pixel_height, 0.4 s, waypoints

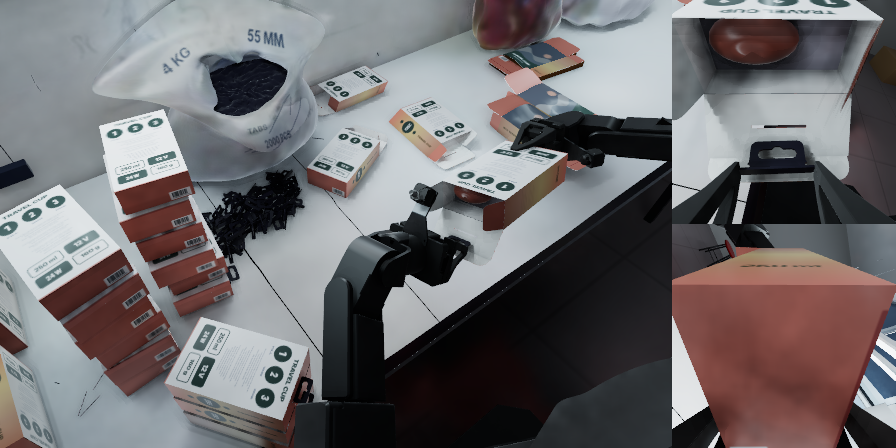R 325 550 626, -81 -6 -59, -14 -95 29, 54. L 177 573 451, 76 42 50, 64 -32 -70, 51. Camera 832, 0 75 66, 100 1 0

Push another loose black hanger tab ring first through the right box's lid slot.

R516163282500500500495 L454240265501501501489
